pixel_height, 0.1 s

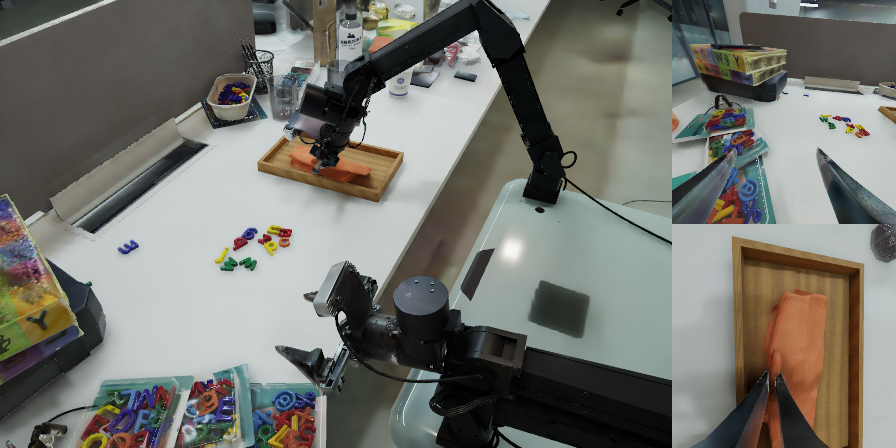R -31 646 962, -30 88 36, 38 -24 89, 10. L -49 556 445, -91 20 36, 36 -5 93, 88. Camera 688, 0 65 76, 100 0 0

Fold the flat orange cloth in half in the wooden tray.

R322165034501501499490 L299323132
